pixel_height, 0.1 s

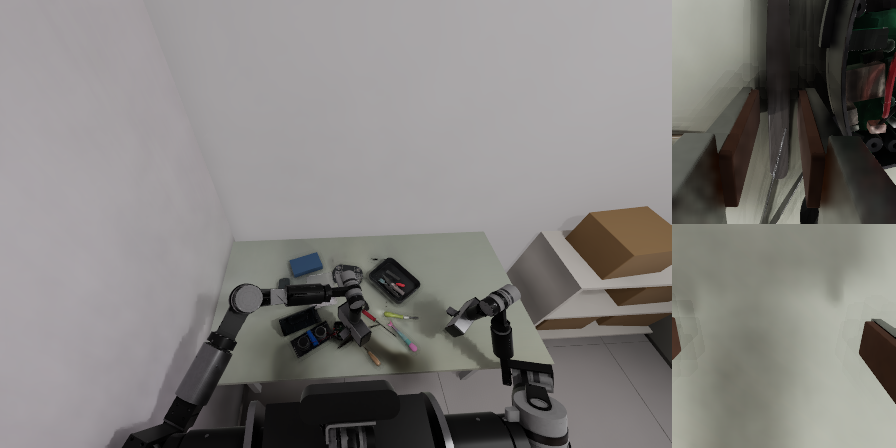R 469 1106 464, -3 97 23, 72 -14 68, 74. L 69 1132 420, 0 100 0, -58 0 82, 16. Camera 1152, 0 74 67, 100 0 0

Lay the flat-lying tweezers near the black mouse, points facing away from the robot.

L352337013500500500499
